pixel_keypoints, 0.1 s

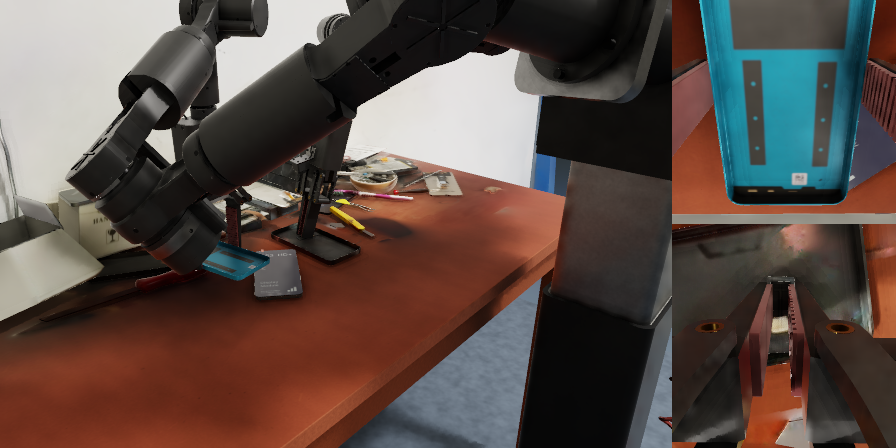R -56 8 1140, -21 95 25, -55 -33 77, 9. L -187 48 945, 0 92 39, 56 -33 76, 77. Camera 478, 0 -92 -40

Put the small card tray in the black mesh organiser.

R483411499474508497465499501 L374438499400532497358563501
